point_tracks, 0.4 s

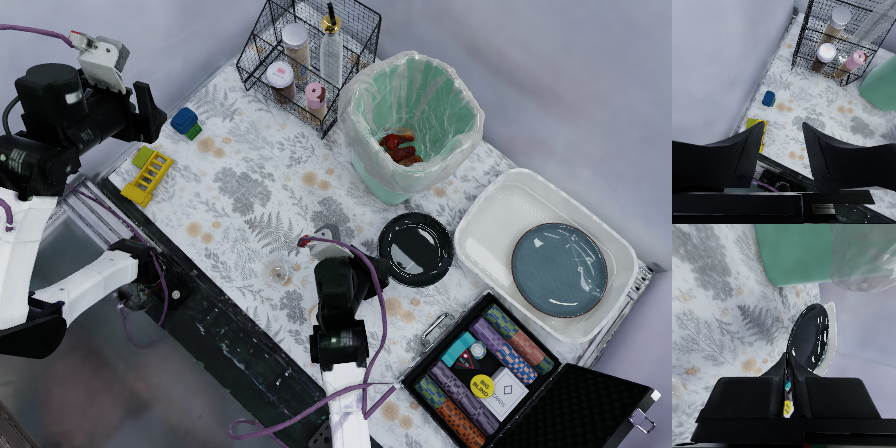R 90 77 810, 37 -55 74, 64 -43 -64, 4. L -342 -205 735, 25 -62 74, 96 28 -8, 59. Camera 963, 0 -24 -97
0: (361.4, 305.4, 0.721)
1: (377.1, 265.0, 0.817)
2: (385.7, 260.5, 0.802)
10: (100.2, 141.1, 0.645)
11: (165.6, 115.4, 0.731)
12: (125.3, 104.0, 0.738)

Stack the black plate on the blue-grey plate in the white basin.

0: (392.7, 303.3, 0.713)
1: (412.0, 265.5, 0.806)
2: (420.0, 262.5, 0.793)
10: (100.1, 141.1, 0.645)
11: (165.8, 115.5, 0.731)
12: (125.1, 103.9, 0.738)
